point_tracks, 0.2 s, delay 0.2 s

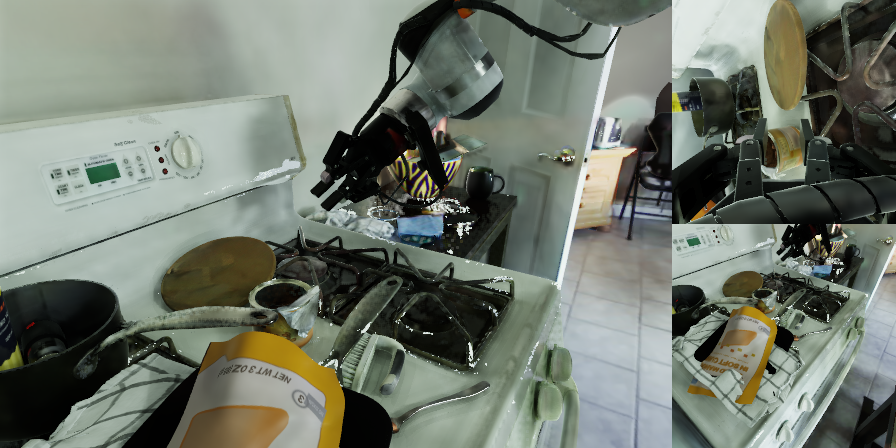R -19 -44 743, -72 68 -14, 43 59 68, 32. Camera 373, 0 -93 -36
0: (376.7, 147.6, 0.760)
1: (316.7, 186.3, 0.726)
2: (331.2, 206.7, 0.761)

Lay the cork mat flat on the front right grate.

0: (327.8, 166.4, 0.818)
1: (272.1, 206.4, 0.786)
2: (288.3, 223.2, 0.821)
